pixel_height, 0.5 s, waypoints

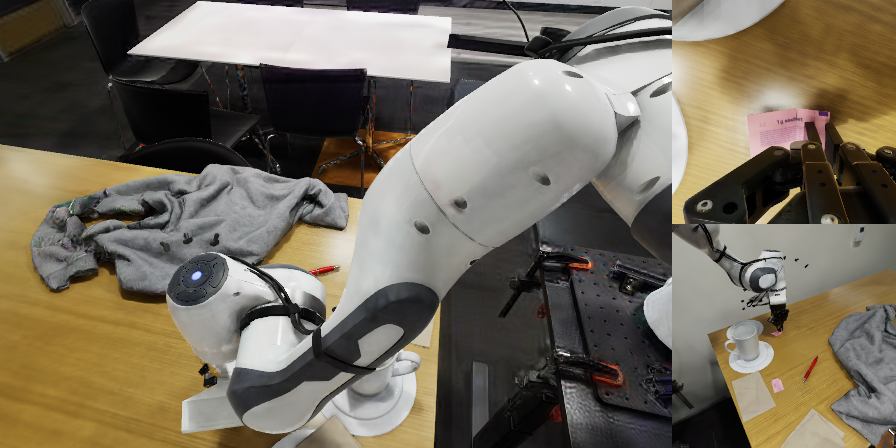R -149 676 238, 1 100 0, -99 1 -12, 10. Camera 696, -1 73 68, 100 1 0

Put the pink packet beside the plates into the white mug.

R254362132499500503490
